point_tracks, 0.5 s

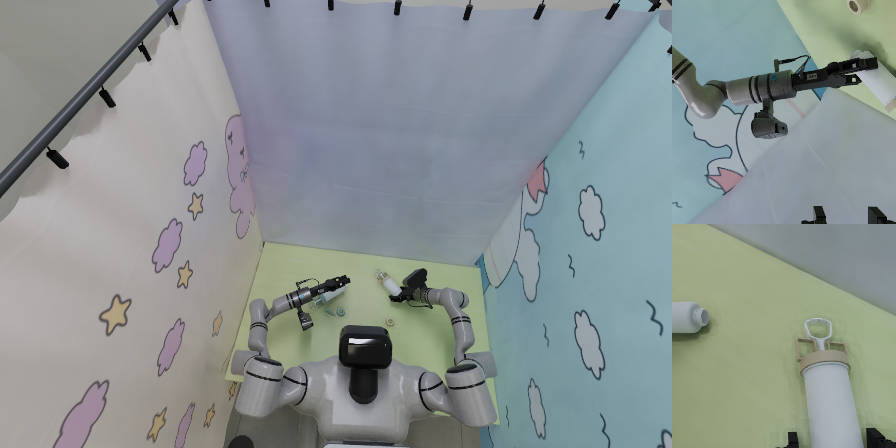R 261 292 1350, -41 14 90, 78 -46 43, 62. L 33 208 1195, 92 -33 20, -23 -6 97, 41. Camera 1321, -2 -55 -84
0: (415.9, 295.0, 1.242)
1: (390.9, 298.6, 1.332)
2: (404.4, 287.9, 1.368)
10: (314.8, 291.5, 1.171)
11: (342.8, 277.9, 1.224)
12: (347.0, 281.6, 1.165)

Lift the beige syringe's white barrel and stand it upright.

0: (415.7, 295.1, 1.242)
1: (393.5, 296.3, 1.339)
2: (401.5, 289.9, 1.360)
10: (314.8, 291.5, 1.171)
11: (342.8, 277.9, 1.224)
12: (347.0, 281.6, 1.166)
